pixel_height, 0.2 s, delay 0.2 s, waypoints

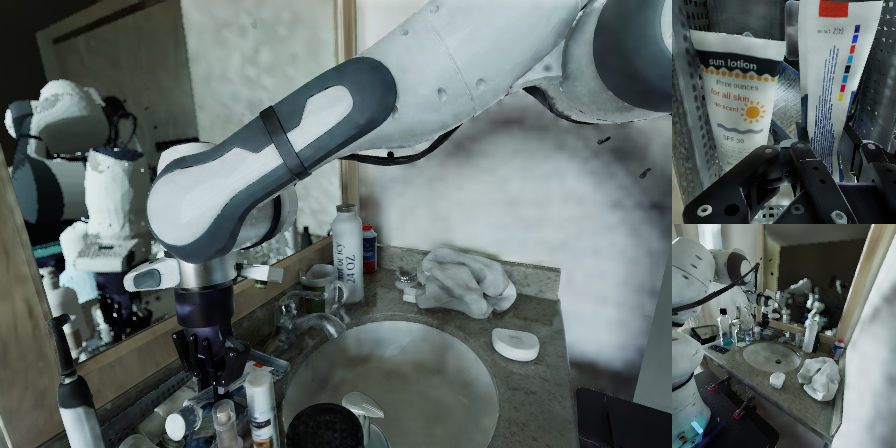R -186 348 382, 1 99 -15, 86 -8 -50, 29. Camera 414, -1 26 97, 100 4 0

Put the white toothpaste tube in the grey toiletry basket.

R212407049502500503471
